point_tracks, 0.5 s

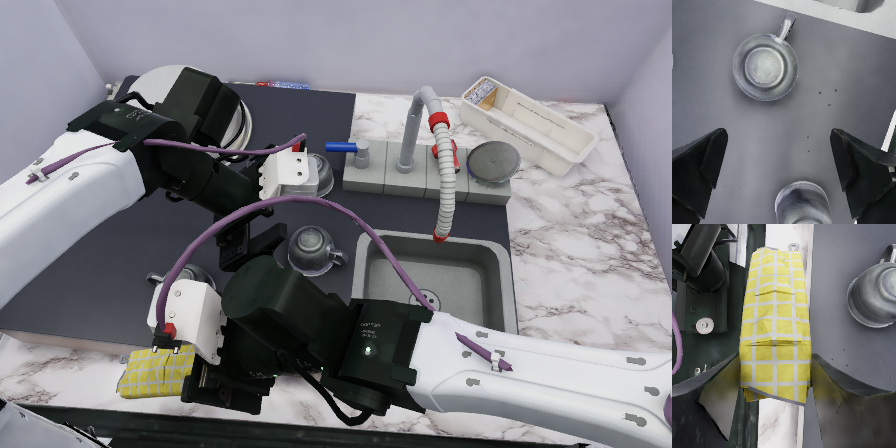R -143 167 504, -85 26 47, 4 -85 53, 58. L -94 15 600, 62 38 68, 12 81 -57, 87. Camera 695, 0 -52 -85
0: (296.5, 354.8, 0.448)
1: (208.0, 401.7, 0.484)
2: (220.3, 333.8, 0.525)
10: (195.9, 198.3, 0.518)
11: (270.2, 268.0, 0.570)
12: (267.4, 204.3, 0.630)

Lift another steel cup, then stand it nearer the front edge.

0: (296.5, 355.0, 0.448)
1: (211.5, 382.6, 0.495)
2: (217.3, 350.7, 0.514)
10: (220.8, 187.8, 0.530)
11: (289.7, 258.8, 0.581)
12: (290.2, 194.6, 0.639)
